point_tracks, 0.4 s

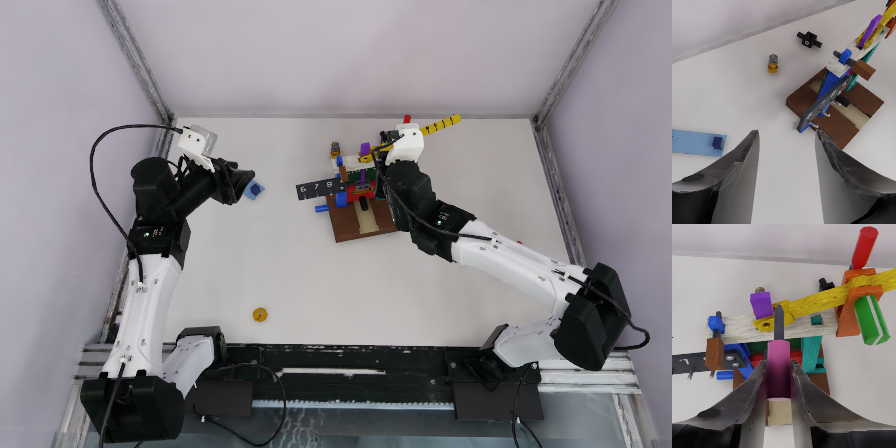R 99 -122 872, -15 -74 66, 99 -10 11, 16. L -190 -110 834, 56 -64 52, 83 42 -38, 37. Camera 990, -1 -49 -87
0: (397.7, 206.3, 0.793)
1: (375.1, 166.1, 0.870)
2: (391.9, 164.6, 0.874)
10: (195.7, 205.7, 0.771)
11: (251.2, 173.7, 0.823)
12: (229.8, 163.0, 0.845)

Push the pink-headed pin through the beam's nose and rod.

0: (393.0, 218.9, 0.820)
1: (372.0, 180.7, 0.901)
2: (381.1, 179.2, 0.903)
10: (195.8, 205.8, 0.771)
11: (251.3, 173.8, 0.823)
12: (229.9, 163.1, 0.845)
